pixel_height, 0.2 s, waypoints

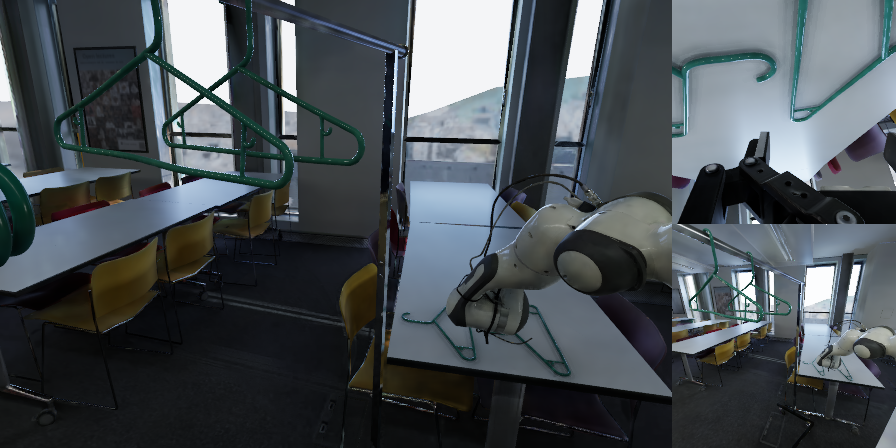R 445 589 1124, 7 66 75, -96 -15 23, 88. Camera 710, 0 28 96, 100 -1 0

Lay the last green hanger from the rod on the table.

R476304120500500500500
